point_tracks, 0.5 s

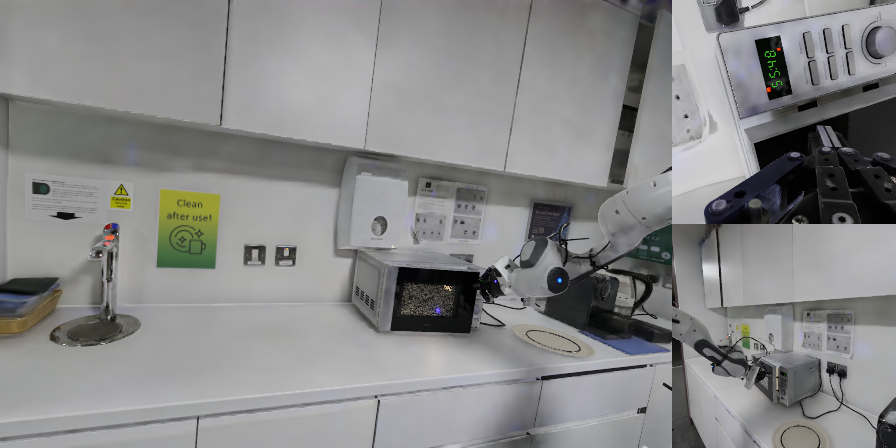R 515 227 1188, -23 23 94, -20 94 -28, 0. Camera 491, 11 -99 -10
0: (500.6, 284.6, 1.075)
1: (477.4, 283.6, 1.191)
2: (476.9, 289.1, 1.185)

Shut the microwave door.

0: (491.7, 279.5, 1.112)
1: (469.9, 278.8, 1.228)
2: (469.4, 284.0, 1.223)
